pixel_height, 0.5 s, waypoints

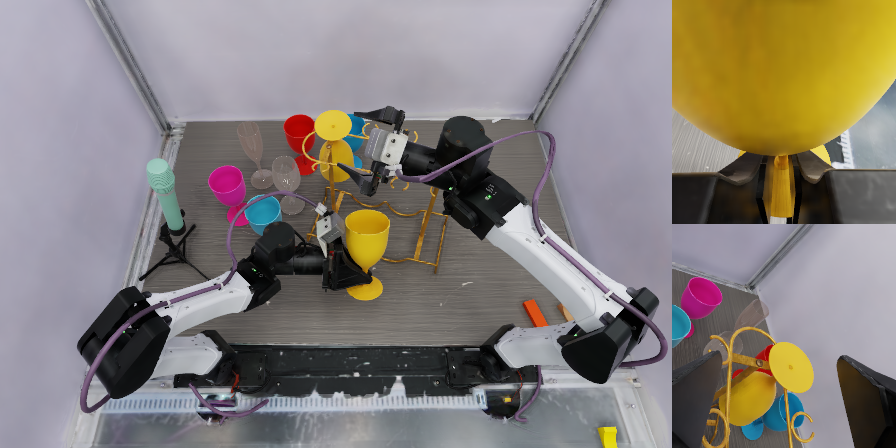R 15 539 470, -92 -1 39, 30 -66 69, 86. L 42 772 321, 100 9 2, 6 -42 -91, 10. Camera 965, -2 87 50, 100 2 0

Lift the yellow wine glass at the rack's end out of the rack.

R341124408461516504501 L393290101536517499490
